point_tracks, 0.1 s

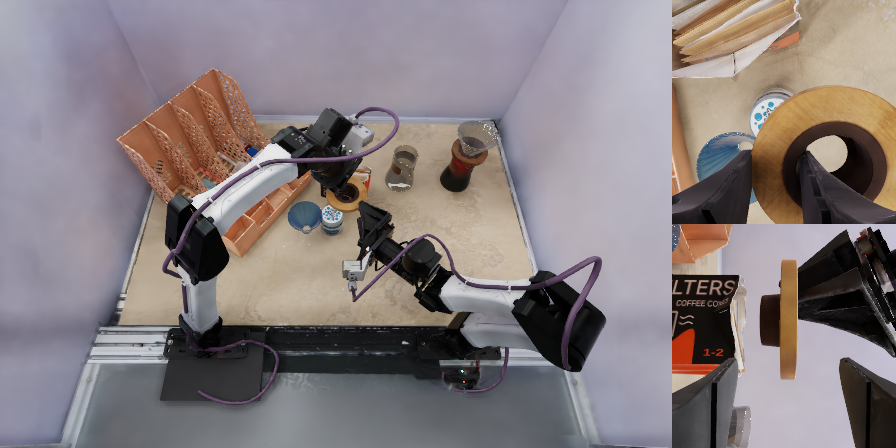R 58 -20 873, -76 -55 34, -1 -51 -86, 67. L 4 -101 911, 38 4 93, 74 59 -32, 31. Camera 955, 1 -49 -87
0: (402.5, 244.8, 0.833)
1: (359.8, 225.1, 0.910)
2: (361.8, 205.4, 0.835)
10: (317.0, 175.4, 0.800)
11: (345.3, 189.0, 0.903)
12: (330.1, 177.5, 0.919)

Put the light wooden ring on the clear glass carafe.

0: (399.0, 239.7, 0.839)
1: (356.4, 221.4, 0.917)
2: (358.6, 200.7, 0.842)
10: (317.1, 175.3, 0.800)
11: (342.7, 187.0, 0.906)
12: (332.7, 179.4, 0.917)
